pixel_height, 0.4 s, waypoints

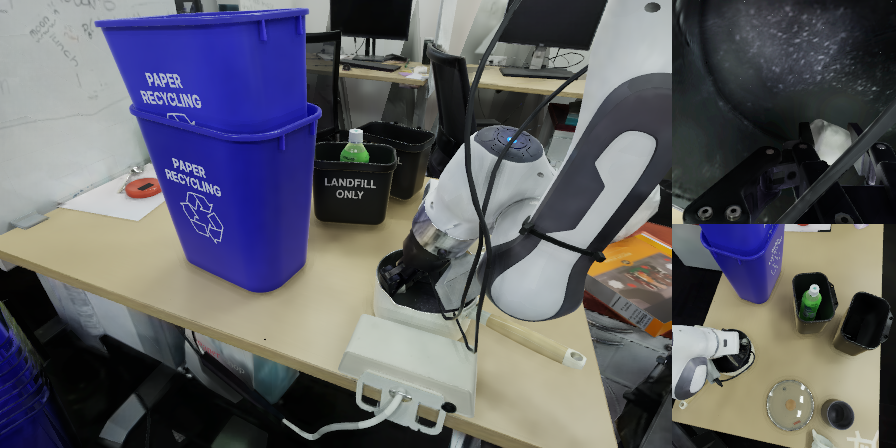R 123 449 500, -20 92 34, -84 1 -54, 31. Camera 468, 1 54 84, 100 -2 0

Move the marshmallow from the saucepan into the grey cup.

R418275063499501497499
